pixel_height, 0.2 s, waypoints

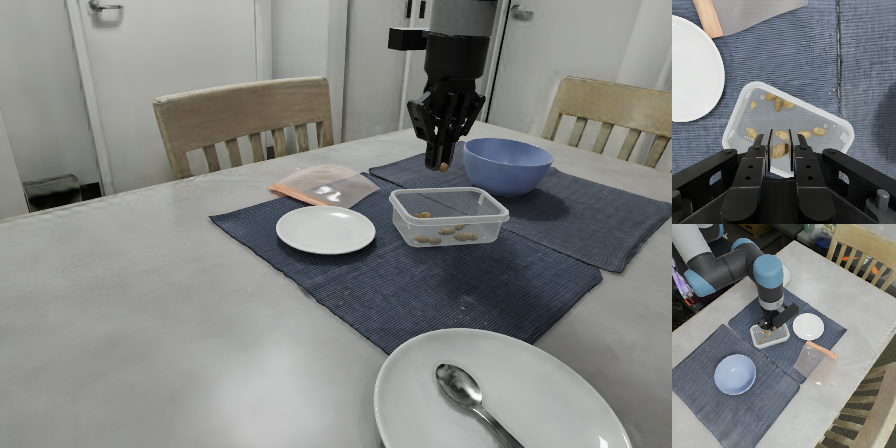R 155 202 607, 0 100 0, 80 0 60, 15. Camera 319, 2 46 89, 100 -5 0

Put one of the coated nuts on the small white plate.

R390176086500514500485
